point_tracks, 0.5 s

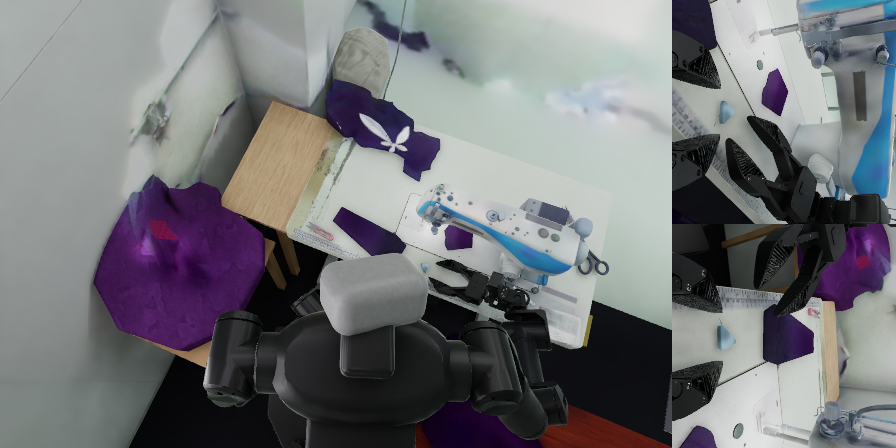R 310 149 1359, -81 -33 49, 51 -80 31, 50. L 226 147 1331, 85 -26 47, 43 85 -30, 46. Camera 1345, 2 -34 -94
0: (471.4, 286.5, 1.300)
1: (429.8, 280.8, 1.348)
2: (439.6, 262.2, 1.369)
10: (378.3, 284.6, 1.275)
11: (414.7, 281.5, 1.321)
12: (404.4, 262.4, 1.341)

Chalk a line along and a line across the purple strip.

0: (484.0, 291.1, 1.268)
1: (440.5, 287.1, 1.324)
2: (452.9, 264.7, 1.348)
10: (378.3, 284.5, 1.275)
11: (414.7, 281.5, 1.321)
12: (404.4, 262.4, 1.341)
